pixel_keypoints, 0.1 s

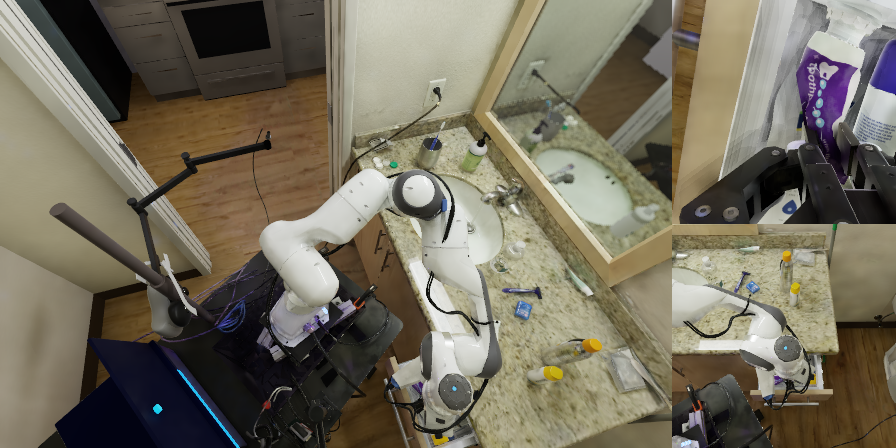R 279 525 951, 8 49 87, 86 -48 20, 21. Camera 996, 0 -53 -85

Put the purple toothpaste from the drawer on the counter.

R598756496587759499592753495
